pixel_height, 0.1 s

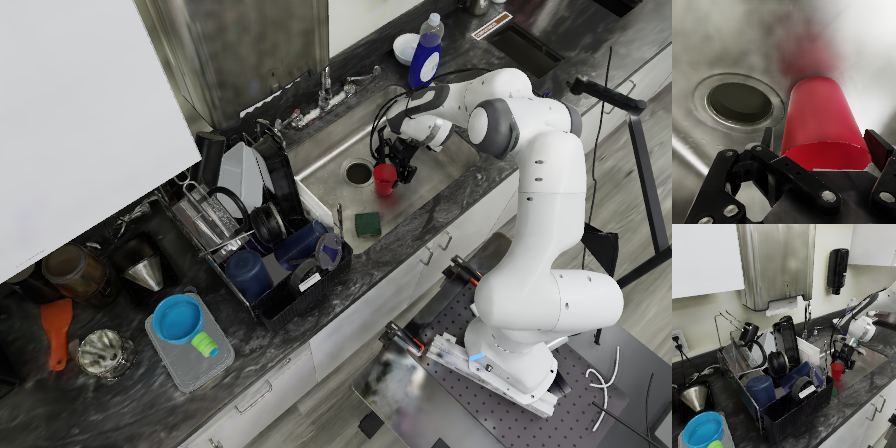R 150 1308 830, -41 87 -28, 57 0 -82, 88. Camera 1367, 0 89 45, 100 0 0

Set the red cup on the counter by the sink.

R385178061500500500496
